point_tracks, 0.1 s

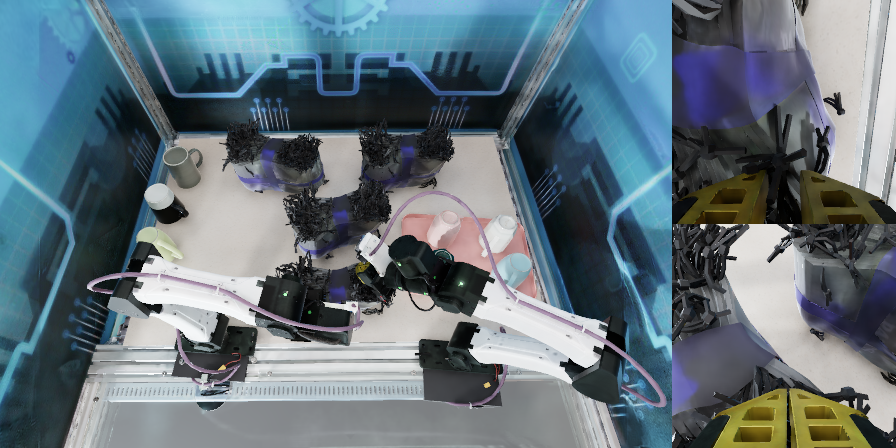R 57 101 827, -67 -4 74, 52 -74 43, 0. L -43 186 794, 17 13 98, 0 99 -13, 16. Camera 963, 0 -50 -86
0: (404.7, 276.8, 0.738)
1: (359.3, 272.6, 0.823)
2: (363.6, 265.5, 0.831)
10: (301.5, 316.9, 0.676)
11: (315.9, 319.1, 0.791)
12: (316.0, 302.0, 0.796)

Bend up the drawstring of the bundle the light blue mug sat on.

0: (406.3, 278.7, 0.742)
1: (362.0, 275.9, 0.829)
2: (366.3, 268.8, 0.838)
10: (305.1, 315.3, 0.682)
11: (320.4, 318.8, 0.795)
12: (320.5, 301.6, 0.801)
